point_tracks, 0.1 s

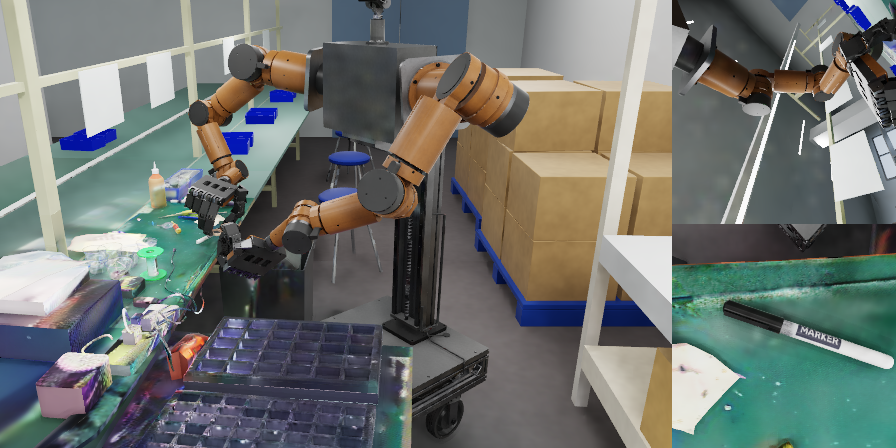R -408 23 2010, -6 96 29, 75 -15 64, 28, tips -97 -76 147, -103 -122 146, -62 -117 142, -38 -91 41, -19 -109 34. L -324 21 1764, -44 -77 47, -14 57 81, 32, tips -98 78 145, -92 110 148, -67 126 146, -37 91 42, -18 109 35. Base. Camera 766, 0 -94 -34
0: (214.9, 196.4, 1.975)
1: (208.5, 232.0, 1.995)
2: (221.1, 229.8, 2.026)
3: (-0.097, -0.076, 0.147)
4: (-0.103, -0.122, 0.146)
5: (-0.062, -0.117, 0.142)
6: (-0.038, -0.091, 0.041)
7: (-0.019, -0.109, 0.034)
10: (241.3, 263.3, 1.708)
11: (226.5, 235.9, 1.785)
12: (226.3, 225.9, 1.743)
13: (-0.098, 0.078, 0.145)
14: (-0.092, 0.110, 0.148)
15: (-0.067, 0.126, 0.146)
16: (-0.037, 0.091, 0.042)
17: (-0.018, 0.109, 0.035)
base: (0.000, 0.000, 0.000)

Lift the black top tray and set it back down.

0: (215.0, 196.3, 1.975)
1: (208.7, 231.9, 1.995)
2: (220.9, 229.8, 2.025)
4: (-0.103, -0.122, 0.147)
5: (-0.062, -0.118, 0.142)
6: (-0.038, -0.091, 0.042)
10: (249.8, 267.1, 1.726)
11: (226.9, 238.8, 1.779)
12: (226.1, 232.2, 1.732)
17: (-0.019, 0.109, 0.034)
